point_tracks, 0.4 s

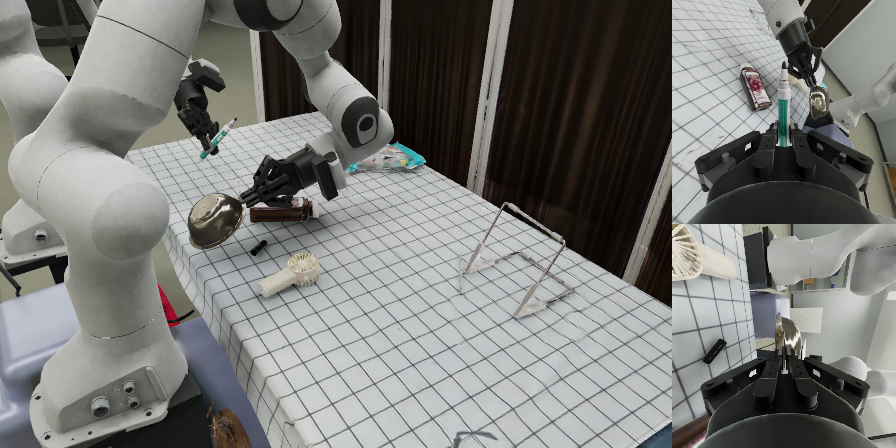R -174 -51 1039, -84 49 -22, -26 -73 -63, 4. L -290 -180 1195, 41 88 -24, -38 -8 -92, 15. Camera 653, 0 -84 -54
0: (300.7, 170.4, 1.065)
1: (251.3, 203.0, 1.047)
2: (246.9, 193.8, 1.032)
10: (191.8, 102.7, 1.224)
11: (205.3, 144.1, 1.179)
12: (214.4, 147.3, 1.211)

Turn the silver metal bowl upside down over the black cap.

0: (312.3, 174.9, 1.085)
1: (263.6, 206.2, 1.065)
2: (260.1, 198.7, 1.052)
10: (191.8, 102.7, 1.224)
11: (207.3, 144.8, 1.186)
12: (212.5, 146.6, 1.204)
